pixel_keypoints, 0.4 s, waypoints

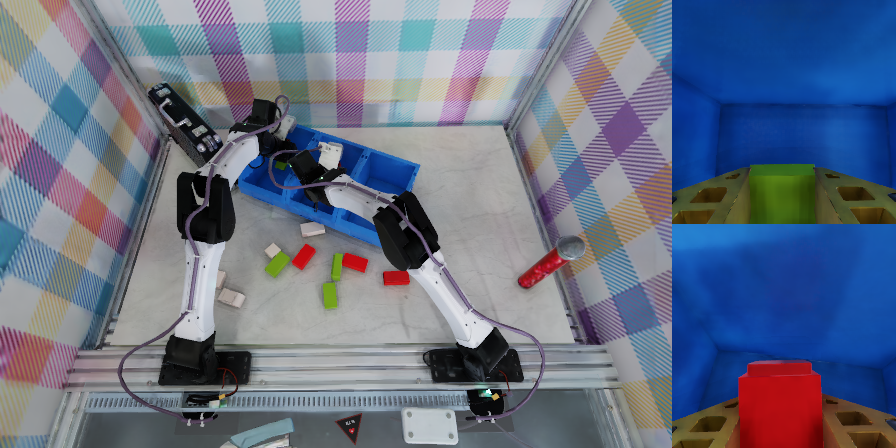R -6 -159 1028, 25 -41 88, 96 22 -17, 31. L -154 -220 1052, 24 -4 97, 92 33 -21, 31. Camera 852, -1 -50 -87

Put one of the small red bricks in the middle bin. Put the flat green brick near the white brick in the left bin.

R487439503495420500502421504 L435379499458391500447386498
